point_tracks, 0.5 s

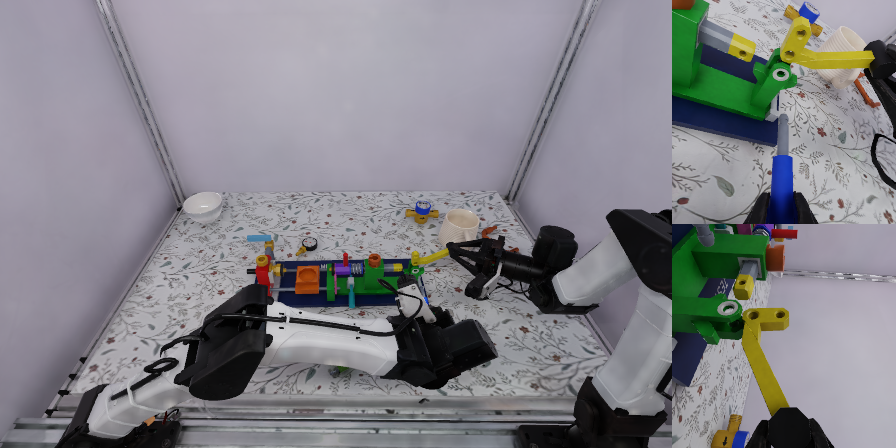R 275 62 732, -87 -23 43, -12 -75 -65, 19. L 188 182 664, 25 -23 94, 86 -39 -32, 12. Camera 660, -2 -77 -64
0: (514.7, 266.5, 0.681)
1: (455.2, 257.1, 0.745)
2: (457.4, 245.1, 0.719)
10: (428.2, 345.7, 0.551)
11: (434.3, 309.3, 0.659)
12: (419.6, 314.0, 0.669)

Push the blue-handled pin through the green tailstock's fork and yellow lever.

0: (514.6, 266.9, 0.680)
1: (455.7, 254.8, 0.739)
2: (456.7, 248.6, 0.726)
10: (427.8, 344.2, 0.552)
11: (430.9, 308.9, 0.662)
12: (421.8, 311.9, 0.668)
